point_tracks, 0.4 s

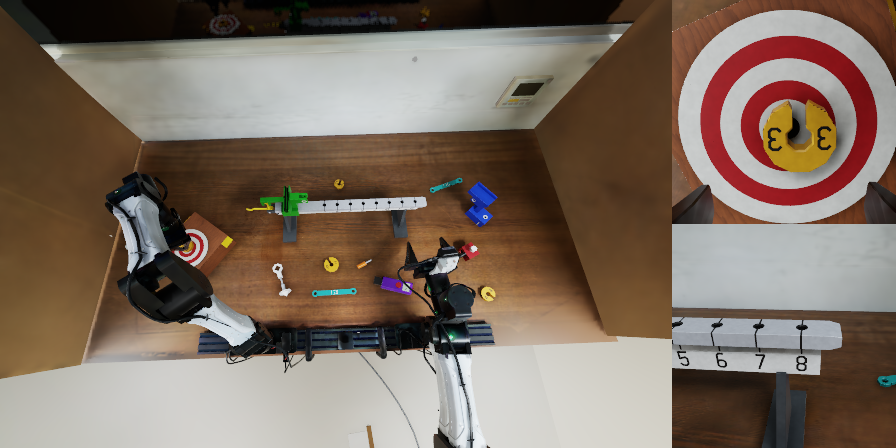R 250 56 755, -13 -90 42, 99 -11 7, 93. L -461 46 796, -14 46 88, -57 -76 31, 61. Camera 909, -1 -35 -94
0: (437.9, 286.5, 0.704)
1: (405.9, 246.3, 0.751)
2: (444.7, 241.5, 0.759)
10: (162.8, 220.3, 0.691)
11: (174.8, 229.1, 0.809)
12: (185.3, 250.4, 0.783)

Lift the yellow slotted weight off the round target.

10: (161.8, 220.3, 0.696)
11: (174.1, 228.6, 0.813)
12: (186.0, 248.9, 0.791)
